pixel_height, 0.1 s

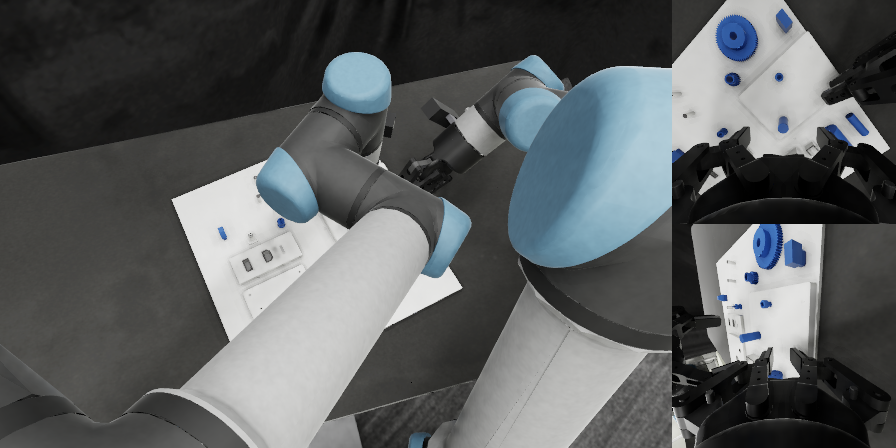R 115 730 397, -66 67 -34, 59 74 31, 26. L 24 691 362, -1 100 -1, 97 0 -25, 85. Camera 774, 0 90 43, 100 0 0

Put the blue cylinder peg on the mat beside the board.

R400198044500500500501 L350205082500500500500
